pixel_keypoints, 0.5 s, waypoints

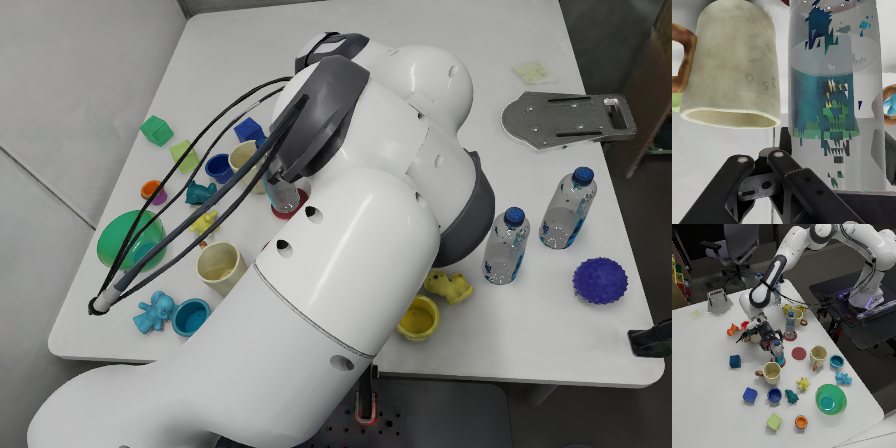R -138 -117 975, -73 48 49, 16 81 -56, 62. Camera 856, -17 -54 -83

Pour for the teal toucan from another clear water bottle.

R476368495435389504439444489
